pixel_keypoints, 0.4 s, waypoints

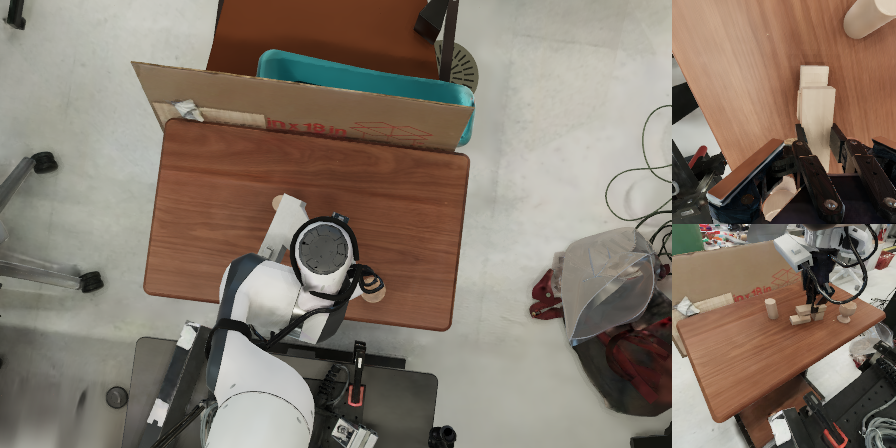R -14 50 1281, 1 4 100, 39 -92 4, 29. Camera 1333, 0 -5 -100

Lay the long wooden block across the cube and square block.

R492542497491549498495534497
